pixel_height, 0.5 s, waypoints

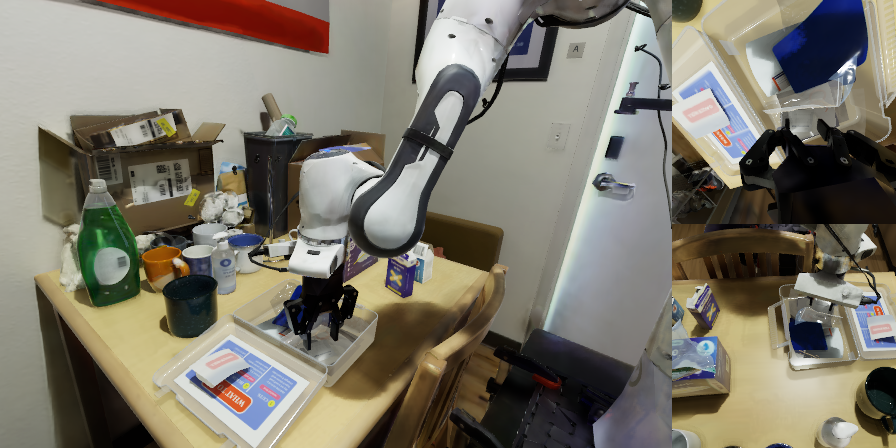R -7 410 526, 1 100 0, 87 -1 50, 54. Camera 451, 2 32 95, 100 -5 0

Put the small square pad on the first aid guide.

R319347022500500501499
